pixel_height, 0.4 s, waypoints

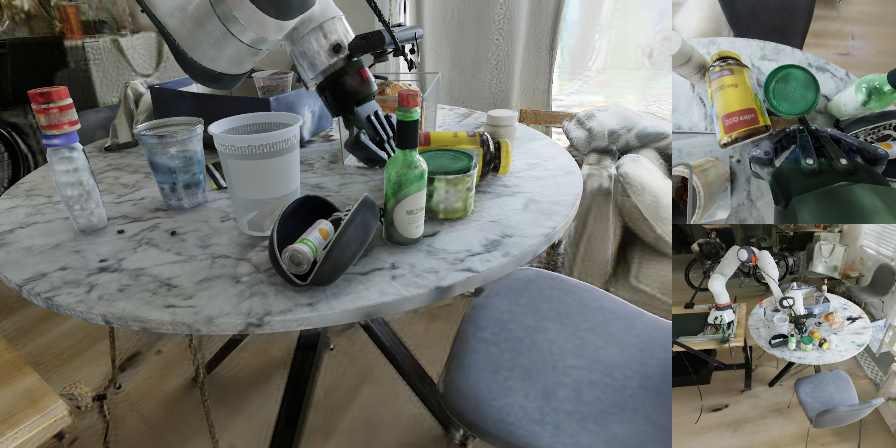R 76 218 551, 48 84 -26, -47 -1 -88, 0. Camera 262, -3 46 89, 100 6 0

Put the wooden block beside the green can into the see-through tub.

R400190025500500500500
